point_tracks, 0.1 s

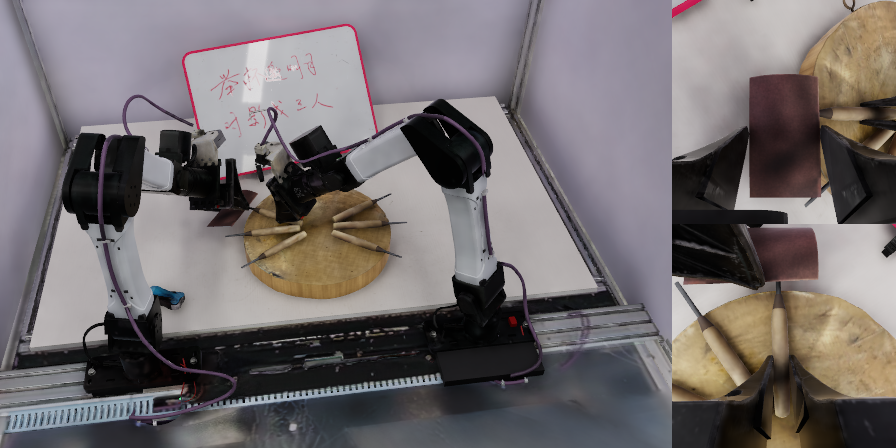R -115 -21 1437, -70 24 67, 41 -63 65, 15. L -222 -43 1454, 51 3 86, 86 -2 -51, 66. Camera 1041, 0 -72 -69
0: (319.9, 198.4, 1.356)
1: (276.9, 219.2, 1.425)
2: (284.7, 208.7, 1.448)
10: (191.7, 200.5, 1.351)
11: (247.2, 203.0, 1.432)
12: (215.4, 204.3, 1.476)

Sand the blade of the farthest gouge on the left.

0: (324.6, 206.1, 1.361)
1: (286.3, 228.4, 1.438)
2: (290.7, 222.6, 1.451)
10: (204.1, 185.2, 1.379)
11: (254.9, 181.9, 1.462)
12: (231.2, 182.6, 1.497)
